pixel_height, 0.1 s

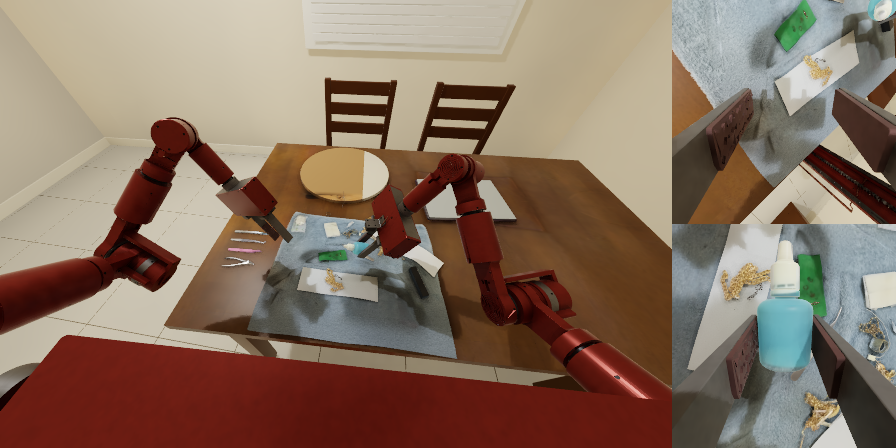R 73 518 366, -50 87 -1, -8 -4 100, 34. L -145 473 374, 51 84 -18, 69 -53 -49, 57. Base. Head 6 49. Camera 616, 0 75 66, 100 0 0

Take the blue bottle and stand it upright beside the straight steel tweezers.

R349246109498508520466 L291233158490480492501 B500500500 E500500
